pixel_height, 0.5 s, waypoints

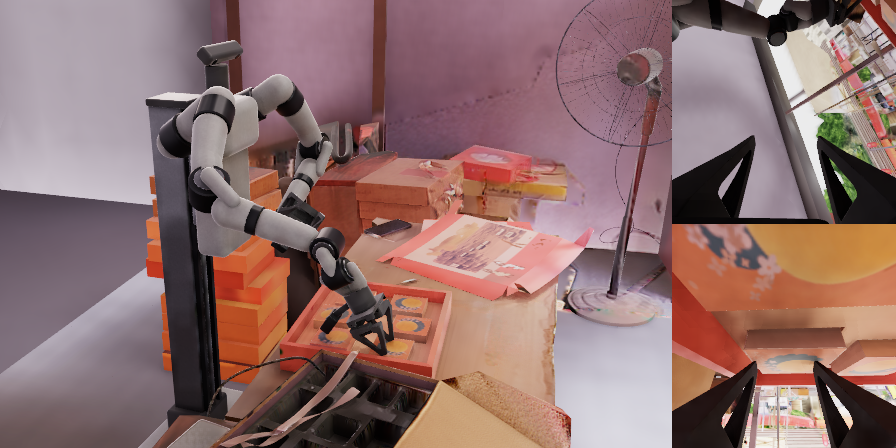R 105 760 1349, 49 86 -15, 30 0 95, 60. L -64 602 1741, 43 -39 -81, 77 63 10, 68. Camera 824, 0 34 94, 100 0 0

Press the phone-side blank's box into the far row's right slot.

R386343063501499500499 L311212222500500500502
